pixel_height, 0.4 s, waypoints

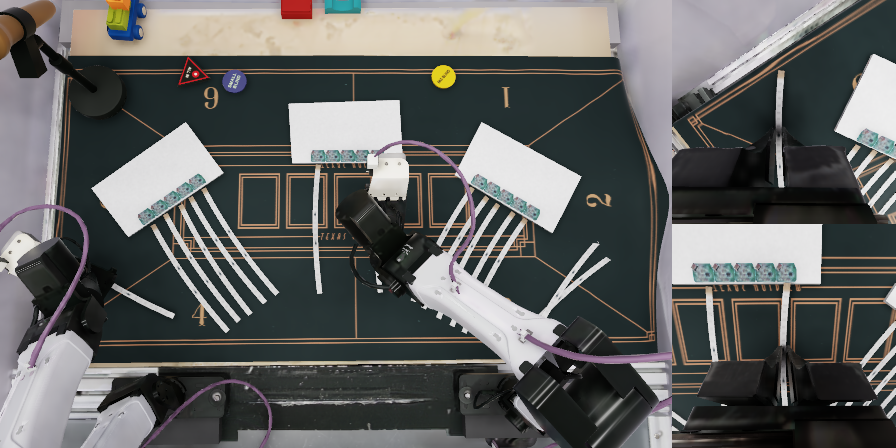R 83 791 123, 1 76 65, 100 1 -2, 8. L -438 790 1, -53 79 29, 51 2 86, 8. Camera 813, 1 99 12, 100 -1 0

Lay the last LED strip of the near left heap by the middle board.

R377211023499499499493 L086262058506501502492
